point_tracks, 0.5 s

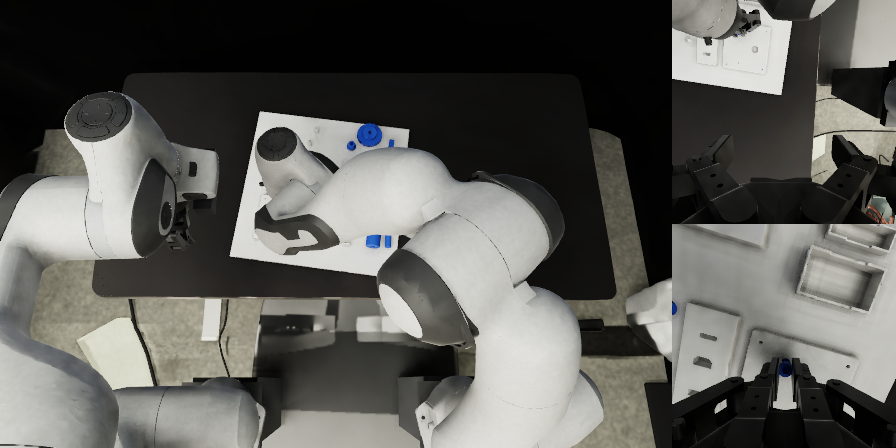R -97 -32 1126, 1 31 95, 12 94 -31, 11. L -246 -15 825, 1 30 95, 2 95 -30, 85. Camera 1108, 0 -31 -95
0: (288.8, 190.4, 1.012)
1: (293.3, 203.6, 1.131)
2: (294.6, 216.3, 1.121)
10: (166.1, 188.6, 0.711)
11: (188.0, 244.9, 0.809)
12: (192.5, 186.1, 0.841)

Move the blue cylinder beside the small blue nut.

0: (288.9, 190.3, 1.012)
1: (293.0, 200.6, 1.133)
2: (294.8, 219.4, 1.119)
